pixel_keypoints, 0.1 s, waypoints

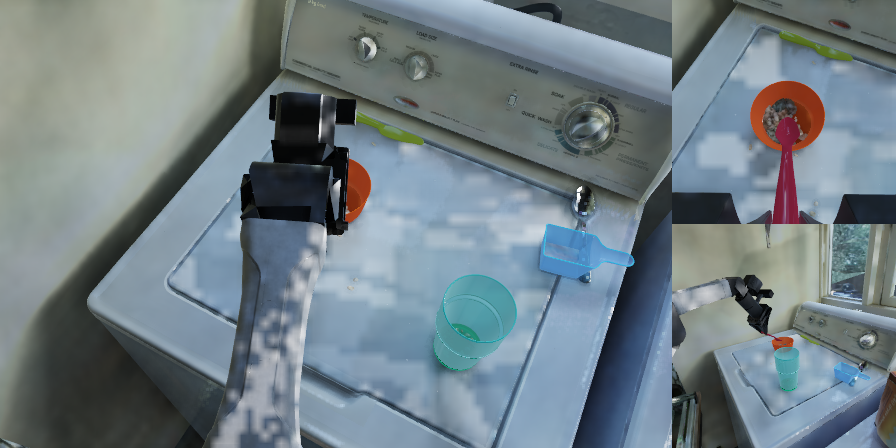R -23 -3 729, 8 -10 99, 100 7 -7, 21. Camera 756, -1 -55 -84

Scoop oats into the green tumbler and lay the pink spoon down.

R471514539474501532490503534
